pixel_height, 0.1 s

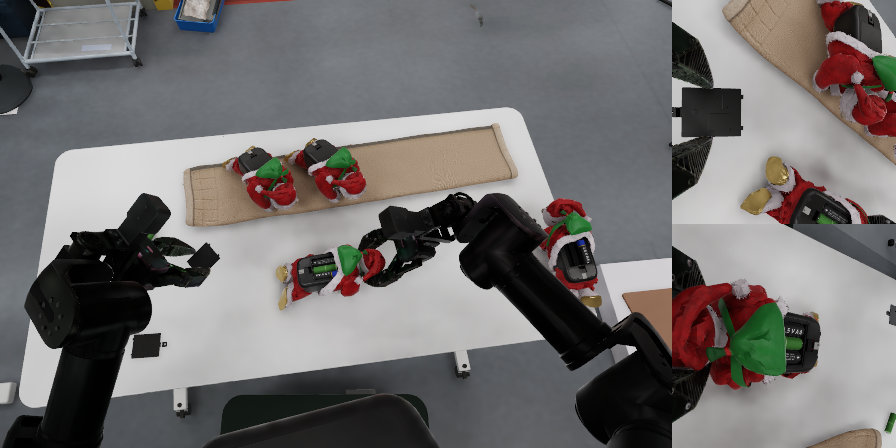R 67 862 287, -63 77 -13, -22 -1 98, 48. L -258 808 281, 42 85 32, 67 -6 -74, 46. Camera 922, 1 91 41, 100 -1 0

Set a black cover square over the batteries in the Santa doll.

R363268061500500500457 L213262120499513501490
